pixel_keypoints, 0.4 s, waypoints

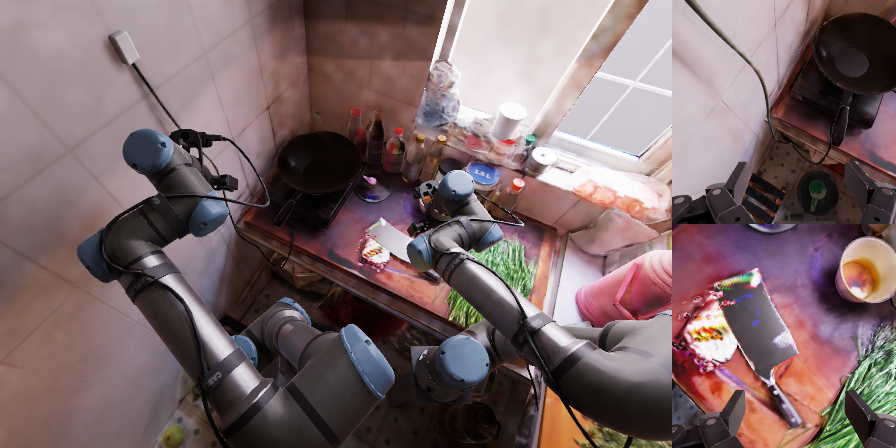R 294 22 1055, 3 35 94, 94 -34 10, 88. L -313 -92 844, 0 7 100, 100 1 0, 88. Camera 1809, 1 -54 -84

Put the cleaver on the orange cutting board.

R582534587565569567590544575
